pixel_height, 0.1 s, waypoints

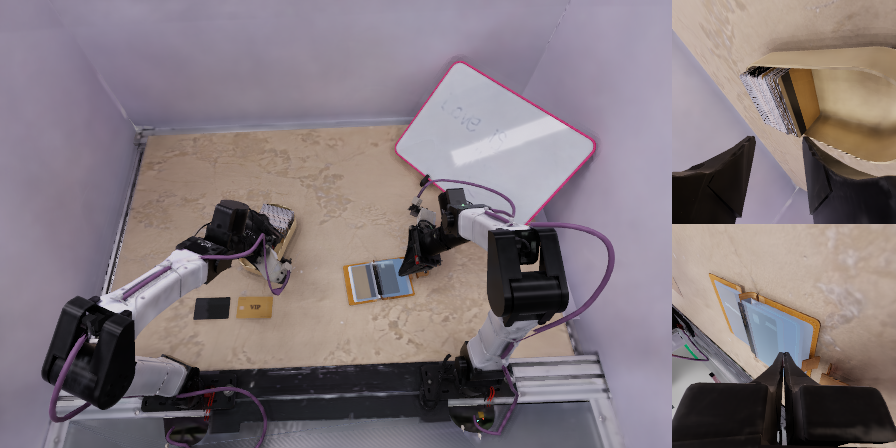R 152 914 353, -63 78 1, 77 63 9, 0. L -196 844 435, 37 77 51, -53 63 -56, 50. Camera 938, -1 88 47, 100 2 0

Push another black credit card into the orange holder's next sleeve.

R393268048501499503500 L261228095500500500500
